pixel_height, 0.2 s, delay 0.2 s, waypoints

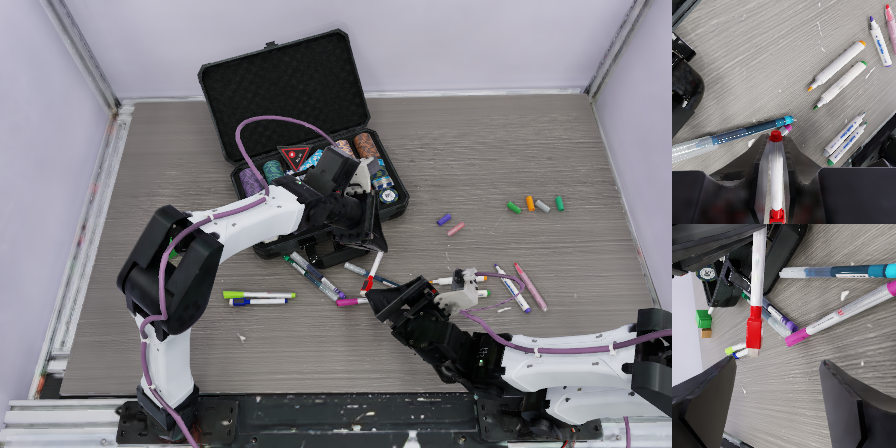R 58 869 344, -36 42 83, 54 82 -18, 63. L 56 866 460, 65 74 17, 75 -60 -28, 8. Camera 951, -3 86 50, 100 3 0

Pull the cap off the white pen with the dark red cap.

R376289095505509511501 L382238095503500498492
